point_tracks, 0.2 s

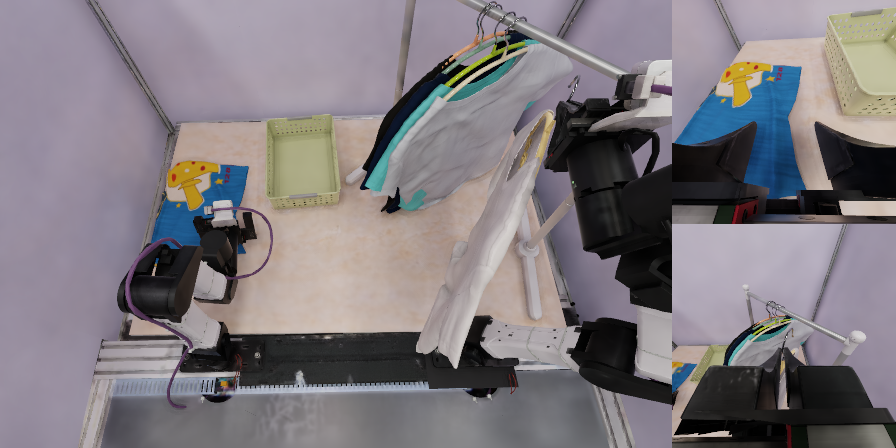R 295 -148 467, 5 -93 35, 99 1 -13, 6. L -294 -16 1015, -15 -78 61, 99 -10 12, 91. Camera 937, -3 -47 -88
0: (585.3, 193.4, 0.425)
1: (557.0, 108.3, 0.468)
2: (578.9, 107.7, 0.465)
10: (228.6, 254.4, 0.942)
11: (250.2, 216.5, 1.022)
12: (209.0, 220.3, 1.008)

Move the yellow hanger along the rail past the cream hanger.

0: (570.4, 176.9, 0.449)
1: (557.9, 93.3, 0.484)
2: (574.4, 93.7, 0.481)
10: (228.5, 254.4, 0.942)
11: (250.2, 216.4, 1.022)
12: (209.0, 220.2, 1.008)
